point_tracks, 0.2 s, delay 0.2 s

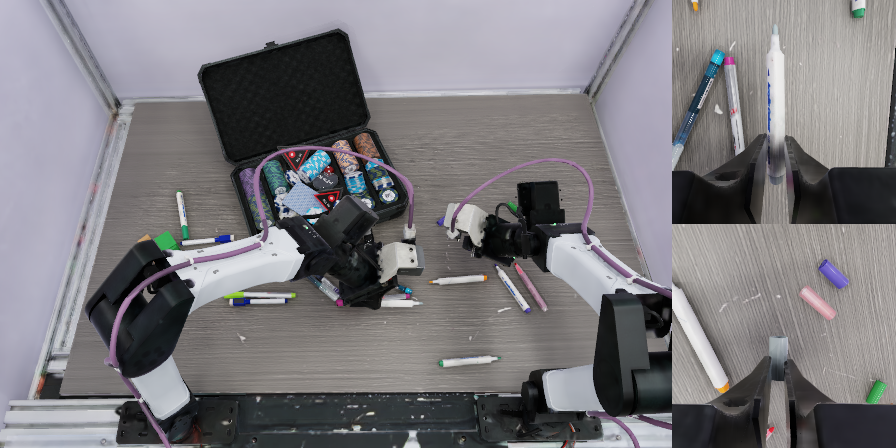R 267 41 996, -50 2 87, 26 -95 17, 11. L 73 132 925, 68 45 59, 1 79 -61, 12. Camera 951, -3 -50 -86
0: (528.0, 246.6, 0.891)
1: (474.9, 253.1, 0.993)
2: (478.4, 237.6, 0.998)
10: (330.8, 272.3, 0.854)
11: (377.9, 306.9, 0.915)
12: (376.8, 291.1, 0.934)

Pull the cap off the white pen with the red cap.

0: (553.8, 227.7, 0.903)
1: (497.8, 233.2, 1.003)
2: (500.9, 223.8, 1.008)
10: (356.8, 288.5, 0.854)
11: (403.4, 313.7, 0.921)
12: (401.7, 303.5, 0.933)
